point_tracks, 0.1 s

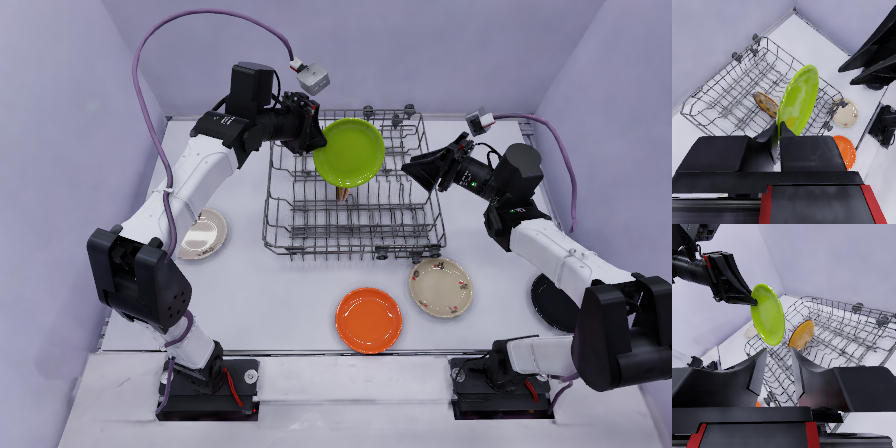R 155 -124 750, -80 -52 29, 55 -46 69, 40. L -30 -173 758, 72 -20 66, 63 59 -50, 5. Camera 858, 1 -50 -86
0: (466.7, 191.7, 0.715)
1: (406.7, 167.6, 0.729)
2: (418.8, 157.3, 0.771)
10: (272.1, 142.4, 0.679)
11: (324.9, 141.9, 0.752)
12: (317.6, 136.1, 0.764)

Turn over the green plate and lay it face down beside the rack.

0: (467.5, 190.4, 0.710)
1: (406.6, 167.1, 0.723)
2: (419.8, 153.0, 0.759)
10: (276.1, 141.3, 0.677)
11: (330.6, 138.8, 0.744)
12: (325.6, 132.1, 0.752)
